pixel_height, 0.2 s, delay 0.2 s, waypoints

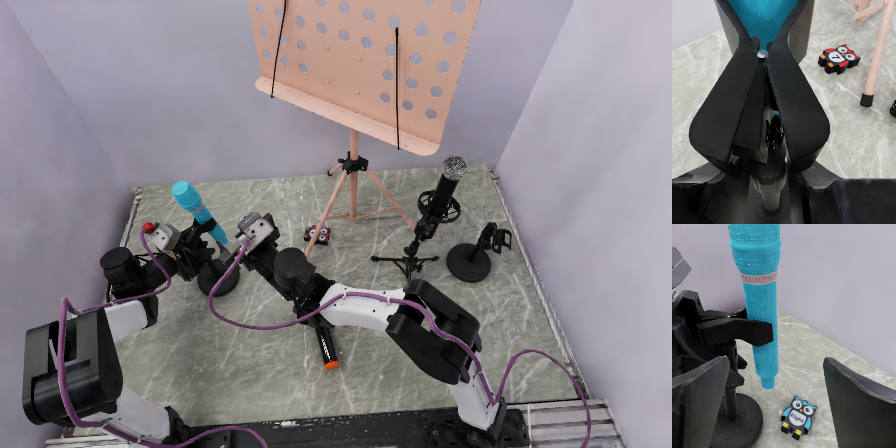R -227 667 446, -73 -18 66, 68 -12 72, 72. L -327 778 477, 62 11 78, 78 -3 -62, 24. Camera 924, -2 82 57, 100 2 0

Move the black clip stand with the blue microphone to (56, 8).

R278247227488531499495 L199234198510501504476
